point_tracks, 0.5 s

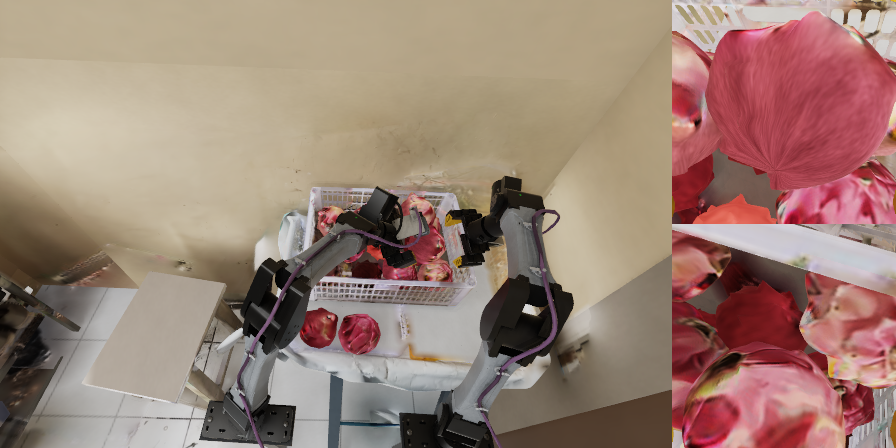R 316 49 860, -33 32 89, 11 95 -30, 92. L 191 45 863, 70 20 69, 19 88 -44, 93. Camera 885, 2 -62 -78
0: (487.2, 228.4, 0.753)
1: (449.1, 222.6, 0.877)
2: (458.5, 262.8, 0.843)
10: (379.8, 232.6, 0.781)
11: (412.7, 260.0, 0.839)
12: (400.9, 222.3, 0.888)

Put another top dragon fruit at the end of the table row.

0: (479.7, 229.2, 0.786)
1: (443.0, 221.9, 0.908)
2: (450.9, 261.3, 0.876)
10: (380.2, 239.9, 0.812)
11: (411.1, 266.4, 0.871)
12: (400.6, 229.3, 0.919)
